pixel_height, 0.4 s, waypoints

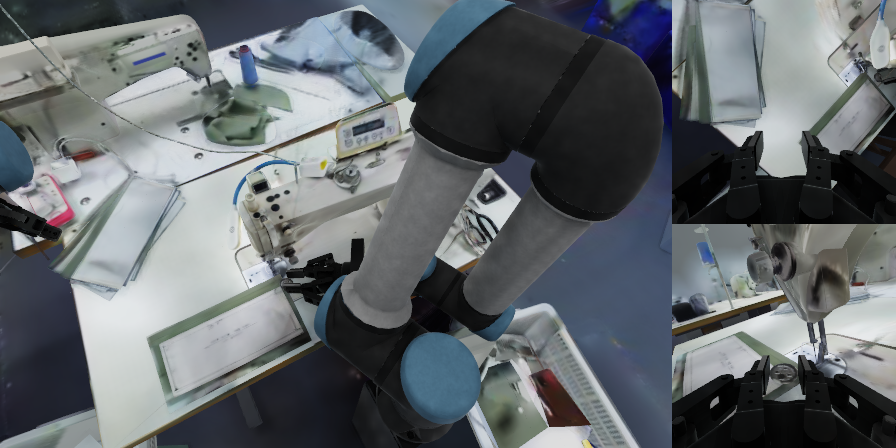R -90 770 342, -99 14 4, 7 22 97, 28. L -472 523 320, 25 95 16, 94 -20 -29, 38. Camera 810, 0 85 53, 100 0 0

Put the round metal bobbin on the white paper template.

R262315038518472500500 L035227290500498499499
